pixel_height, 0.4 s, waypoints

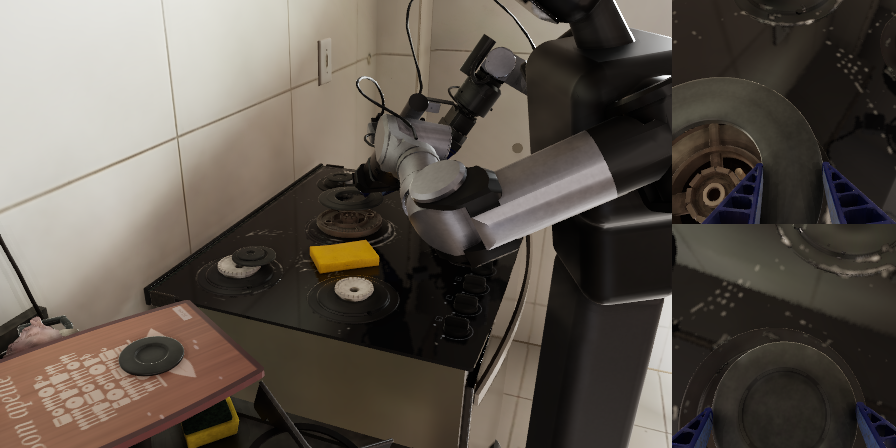R 225 457 1406, -59 81 0, 0 0 100, 82. L 80 456 1204, -16 60 78, 98 0 21, 37. Camera 521, 0 40 92, 100 1 0

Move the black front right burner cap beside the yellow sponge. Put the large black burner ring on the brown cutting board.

R429162068500500500488 L375189072501500501488
